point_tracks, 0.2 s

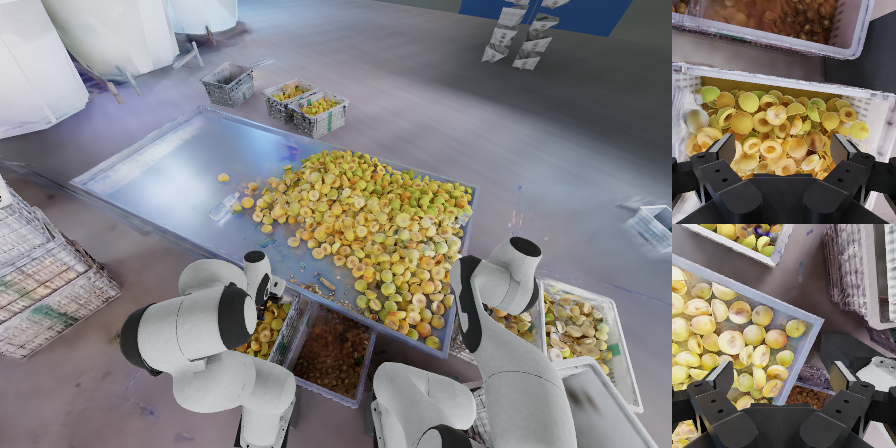R 437 263 874, -3 64 76, -5 76 -64, 85. L -288 352 1100, -5 75 66, -17 65 -74, 85. Camera 1545, 2 -64 -76
0: (485.1, 286.8, 0.783)
1: (464.2, 289.0, 0.908)
2: (473.0, 319.5, 0.840)
10: (262.9, 292.2, 1.020)
11: (261.9, 320.5, 1.061)
12: (271.1, 298.1, 1.139)

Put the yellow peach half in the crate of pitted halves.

0: (485.1, 286.8, 0.782)
1: (464.3, 289.0, 0.908)
2: (473.0, 319.5, 0.840)
10: (283.7, 284.7, 1.000)
11: (280.3, 313.3, 1.042)
12: (290.1, 291.4, 1.118)
